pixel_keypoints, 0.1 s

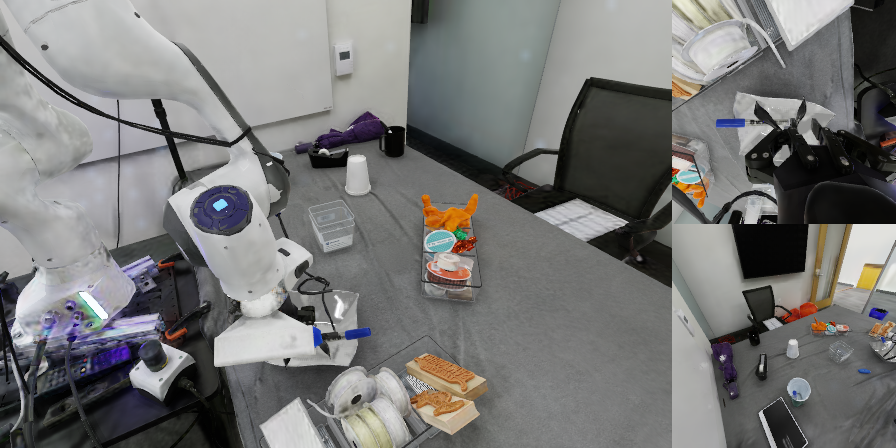R -94 213 648, 11 68 73, -99 12 3, 31. Camera 608, -7 -82 -57

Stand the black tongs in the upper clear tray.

R437632502465680501441684501
